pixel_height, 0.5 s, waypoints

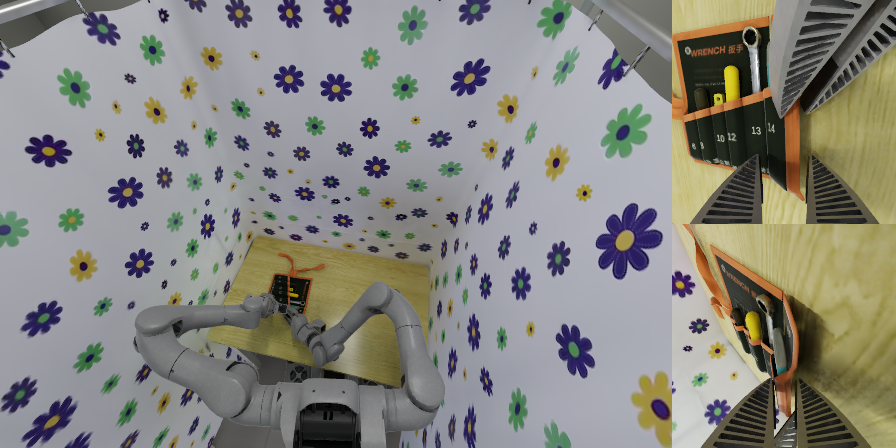R -245 1258 474, -60 46 66, -11 76 -64, 23. L -316 1256 499, -8 93 37, -16 35 -92, 51. Camera 1293, -1 79 62, 100 1 0

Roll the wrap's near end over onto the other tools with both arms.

R286311035500500500492 L272306036499500500495
